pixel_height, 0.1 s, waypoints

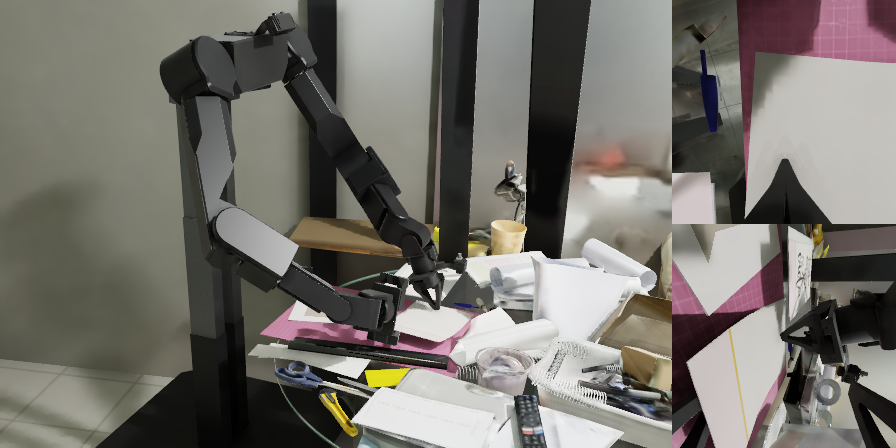R 140 743 1498, 48 35 80, 18 -94 30, 99. L 237 795 1613, 31 94 -16, -45 -1 -89, 0. Base. Camera 813, 0 34 94, 100 0 0

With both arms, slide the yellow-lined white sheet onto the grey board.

R402306074501501499500 L435306017501502500500 B500500499
